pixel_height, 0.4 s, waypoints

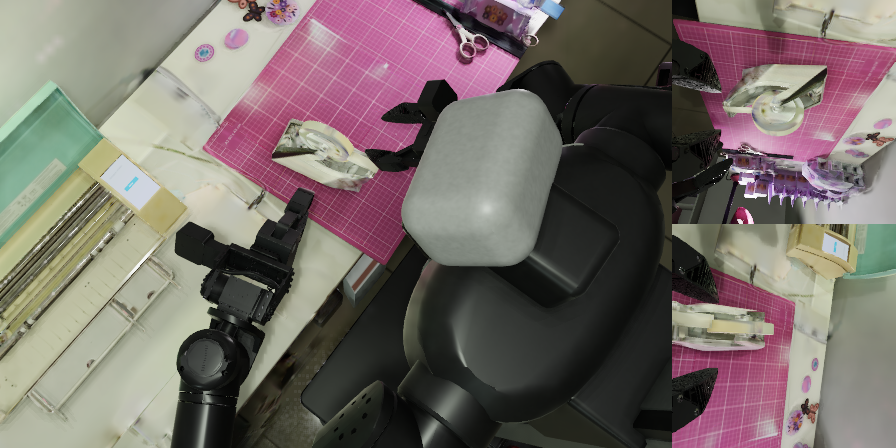R 71 1026 450, -69 64 34, 44 0 90, 66. L -48 993 313, 30 62 73, 24 -79 57, 38. Camera 1216, 0 96 27, 100 0 0

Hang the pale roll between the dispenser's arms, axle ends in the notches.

R381134194501500500504 L307204223500500500501
